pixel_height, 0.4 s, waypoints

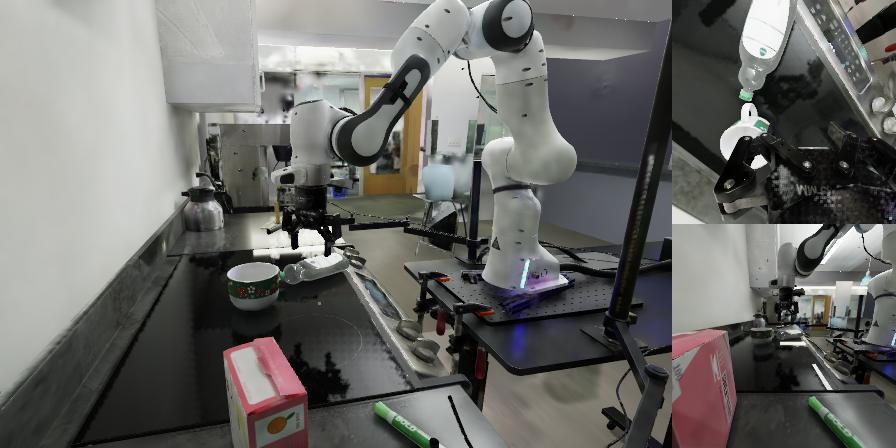R -60 288 820, -2 100 3, 88 3 -47, 88. Camera 418, 0 25 97, 100 0 0

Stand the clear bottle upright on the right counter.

R293250097497546500499
